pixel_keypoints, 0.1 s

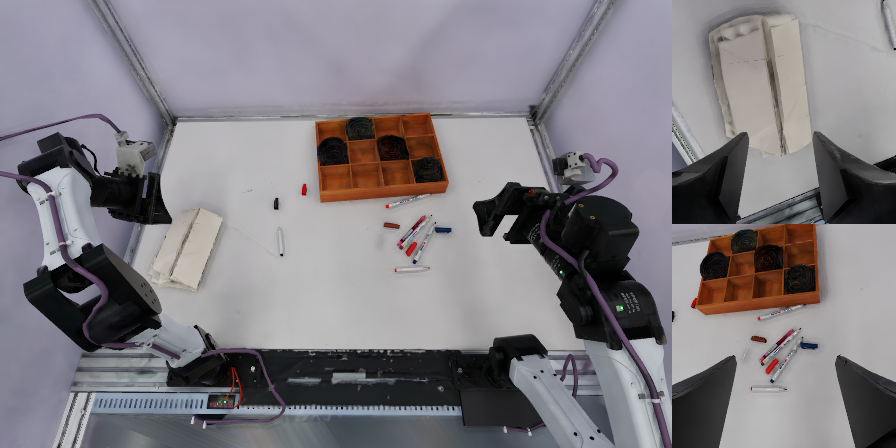R 293 -33 649, -16 -65 74, 97 2 22, 83. L -388 -20 793, 33 3 94, 93 18 -33, 51. Camera 858, -3 -49 -87

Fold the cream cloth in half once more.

done
